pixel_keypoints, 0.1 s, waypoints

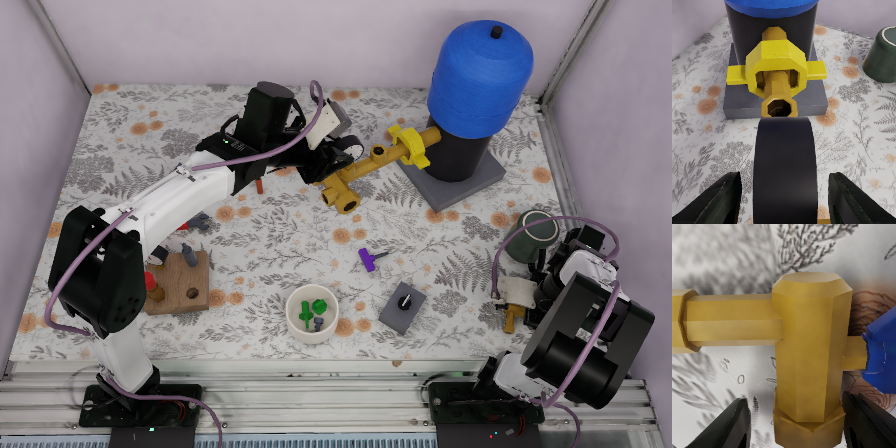R 390 179 991, 5 48 87, 24 -86 46, 42. L 10 -131 896, 77 -8 64, 44 78 -44, 43. Camera 956, 4 -49 -87

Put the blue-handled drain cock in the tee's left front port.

R717603499697643510697629490 L451390499515412498498371501
